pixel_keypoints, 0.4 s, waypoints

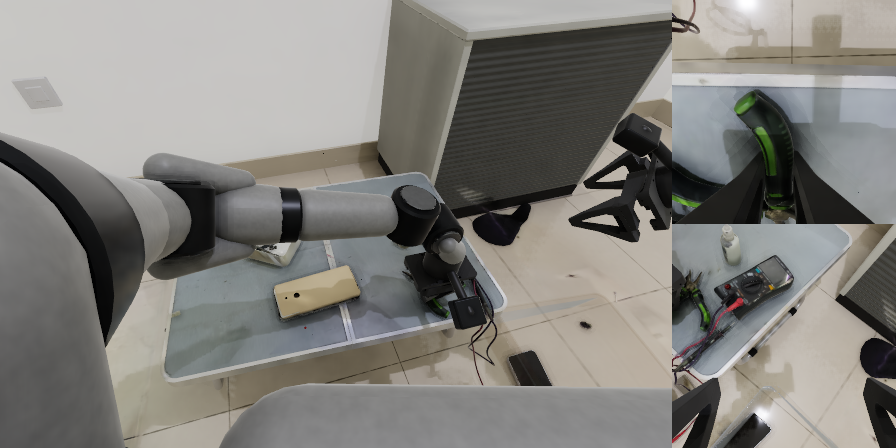R 388 -35 514, -50 15 85, 58 -67 46, 89. L 171 130 609, 0 69 72, -97 17 -16, 17. Base. Camera 543, 0 -69 -72

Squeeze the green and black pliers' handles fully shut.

R854437502737503500755434503 L608545494585609496601604495 B500500500
